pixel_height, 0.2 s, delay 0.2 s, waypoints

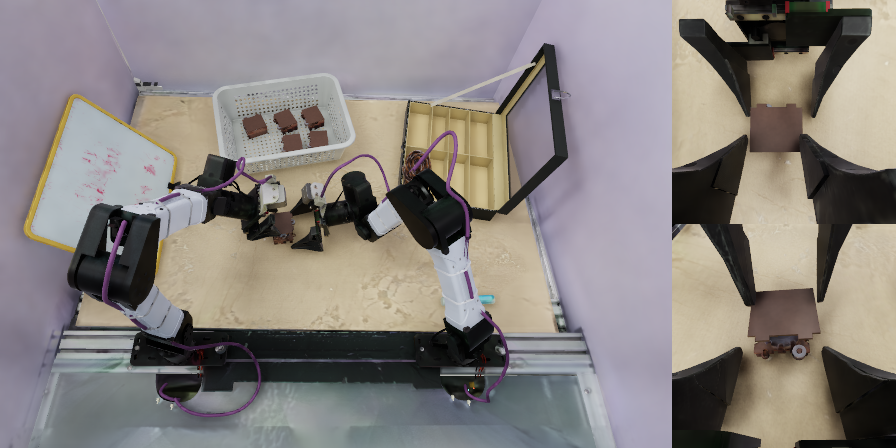R -64 953 482, -97 20 -13, -13 -1 99, 87. L -104 907 477, 80 58 14, 15 4 -99, 56. Camera 975, 4 89 46, 100 -4 0

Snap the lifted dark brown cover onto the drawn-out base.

R294228021500499500500 L276225054495501501459
